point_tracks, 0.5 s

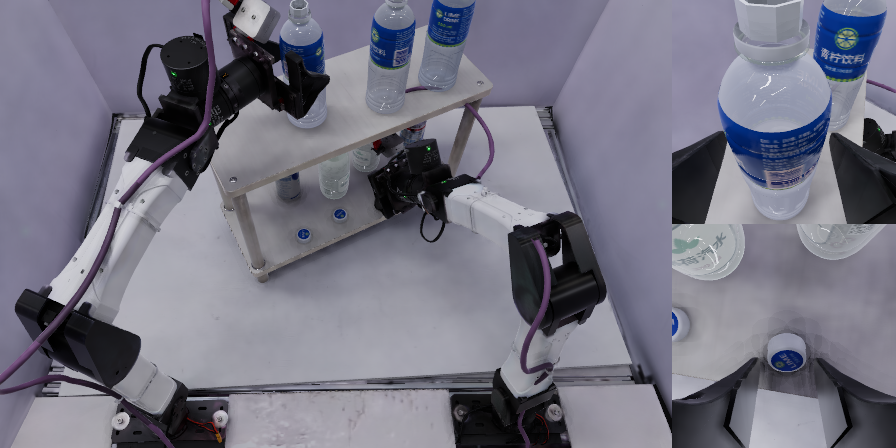R 108 -55 1040, -46 -13 88, 79 -51 33, 43. L -51 -237 718, 70 -61 36, 71 60 -37, 82. Camera 942, 0 -53 -85
0: (420.5, 204.0, 0.934)
1: (375.2, 205.7, 1.029)
2: (397.4, 191.4, 1.050)
10: (238.9, 106.6, 0.674)
11: (326.0, 80.8, 0.699)
12: (278.6, 48.0, 0.737)

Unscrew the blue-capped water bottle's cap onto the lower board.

0: (420.3, 203.5, 0.933)
1: (374.6, 205.1, 1.028)
2: (397.4, 190.4, 1.049)
10: (240.2, 108.5, 0.680)
11: (327.3, 84.9, 0.707)
12: (279.2, 52.0, 0.746)
